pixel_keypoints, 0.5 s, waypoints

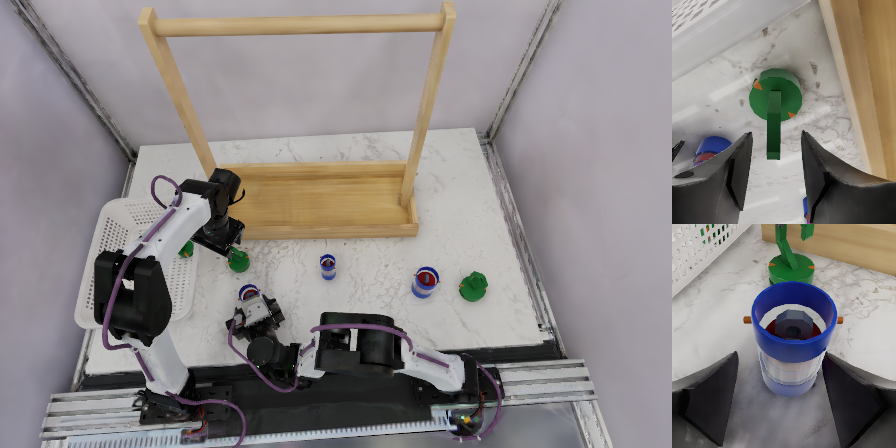R -212 200 966, -46 -71 53, 89 -41 21, 69. L -267 60 981, -23 40 89, 39 -80 46, 39. Camera 965, -1 -50 -87

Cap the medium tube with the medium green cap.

R434678505399628506435603506 L395511504403522505389555501
